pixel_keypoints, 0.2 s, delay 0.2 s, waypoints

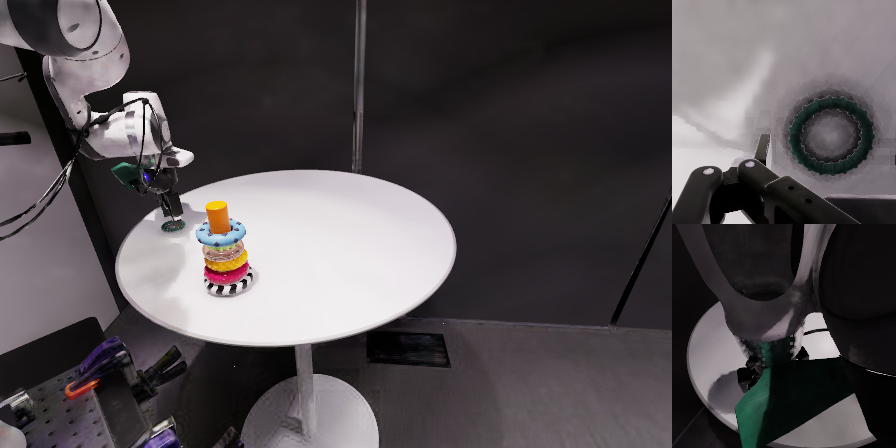R -462 -6 979, 1 89 46, -65 -34 68, 88. Camera 482, 0 -88 -48

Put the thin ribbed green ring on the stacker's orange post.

R329442503345512505332492503
